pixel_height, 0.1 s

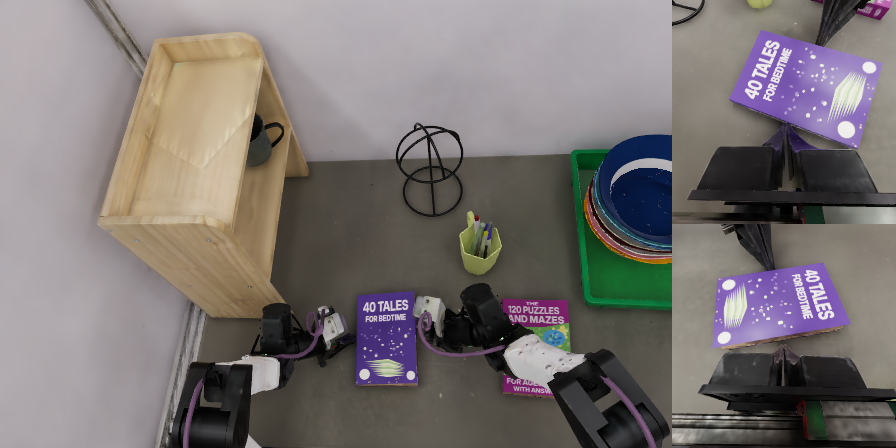R -4 1124 313, -84 51 19, 24 2 97, 0. L -162 1136 321, 86 41 30, 33 -1 -94, 0. Camera 1154, -15 87 47, 99 17 0

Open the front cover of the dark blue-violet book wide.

R422335038502497505500 L352339018500500500500
